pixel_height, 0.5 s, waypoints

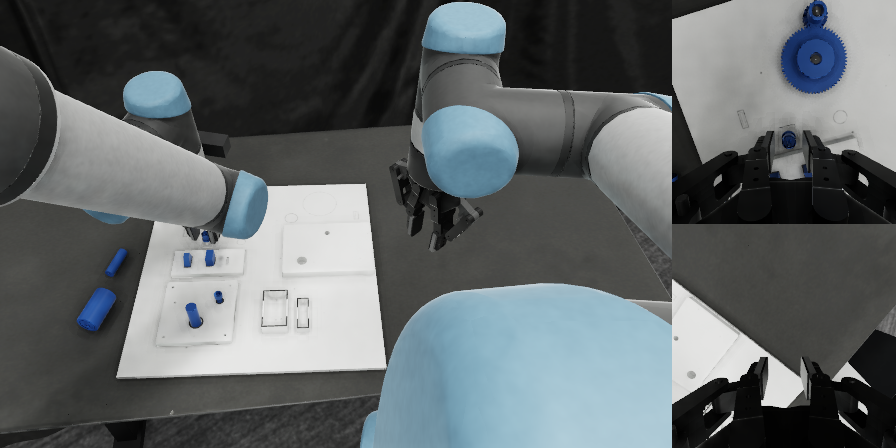R 123 549 493, 0 100 0, 67 0 -74, 30. L -219 684 613, 2 100 9, 98 0 -22, 27. Camera 726, 0 74 68, 100 0 0

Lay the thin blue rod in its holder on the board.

R426231178500500500501 L200215081500500500501
